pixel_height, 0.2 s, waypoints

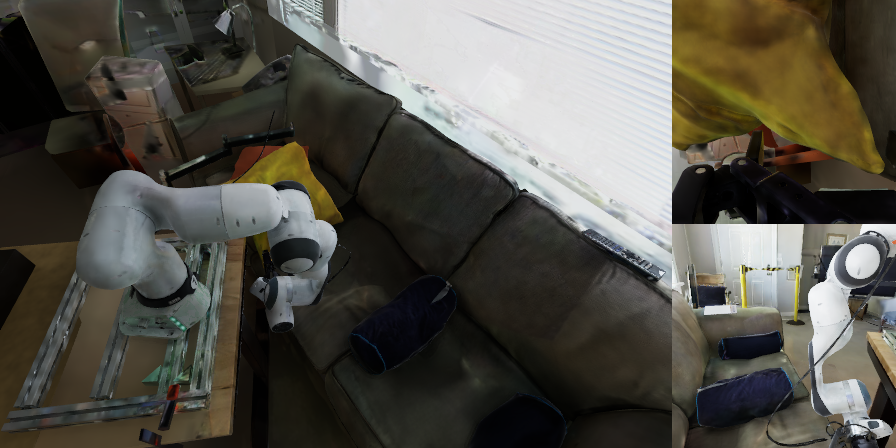R -273 1112 713, -31 25 92, 6 97 -24, 88. Camera 1353, 0 78 63, 100 0 0

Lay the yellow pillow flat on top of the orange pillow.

R266254239499500499499
